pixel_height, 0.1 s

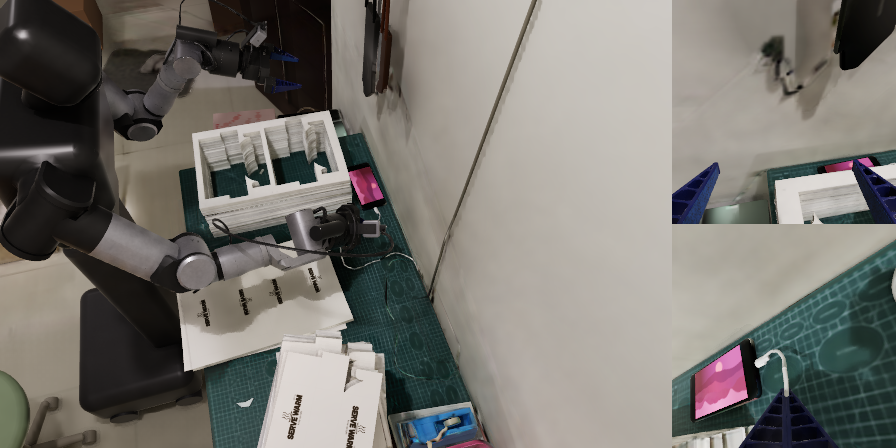R 80 1149 728, 59 60 53, 5 63 -77, 2. L -109 891 1047, 96 27 10, 11 -1 -99, 103. Camera 1201, 0 84 53, 100 0 0

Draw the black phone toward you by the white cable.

R370229051489492488498
